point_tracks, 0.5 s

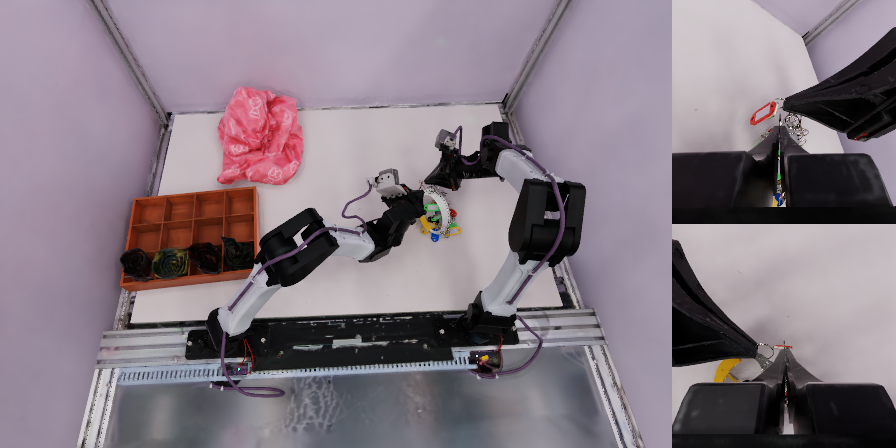R 252 -121 1014, -84 0 54, 30 -83 47, 2. L 225 -86 1007, 38 -75 53, 69 -15 -71, 2. Camera 947, 0 -47 -89
0: (474.1, 176.5, 0.949)
1: (427.6, 182.6, 1.009)
2: (429.1, 176.4, 1.019)
10: (406.4, 225.9, 0.943)
11: (422.3, 191.5, 0.999)
12: (415.5, 193.2, 1.015)

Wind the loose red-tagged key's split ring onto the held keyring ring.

0: (473.7, 176.7, 0.948)
1: (427.1, 182.2, 1.008)
2: (428.6, 176.5, 1.017)
10: (406.4, 225.9, 0.943)
11: (422.0, 191.6, 1.000)
12: (415.8, 193.1, 1.014)
